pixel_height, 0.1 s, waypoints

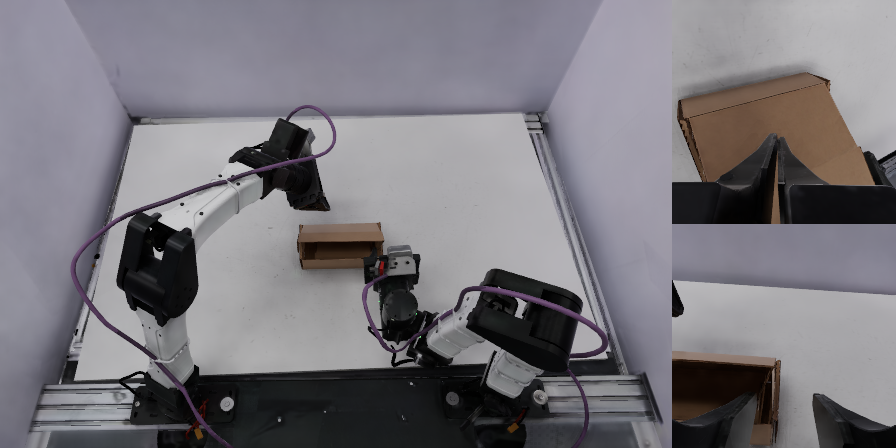R 96 851 452, -3 2 100, 100 -5 3, 45. L -37 832 560, 46 80 38, 87 -49 -1, 0. Camera 969, -1 85 52, 100 1 0

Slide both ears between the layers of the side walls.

R388250123501500503501 L324203138500500500500
